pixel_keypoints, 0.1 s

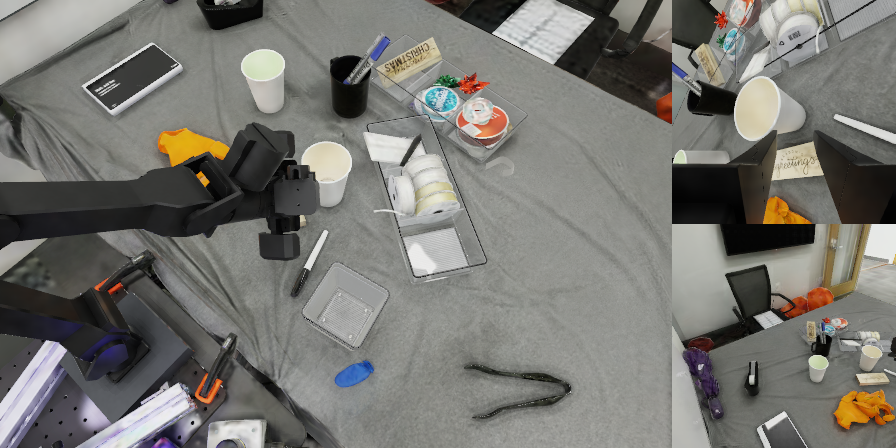R -55 -49 698, 48 -12 87, 4 99 11, 33. Camera 725, 0 -46 -89

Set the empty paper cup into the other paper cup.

R433443486473424497484462481
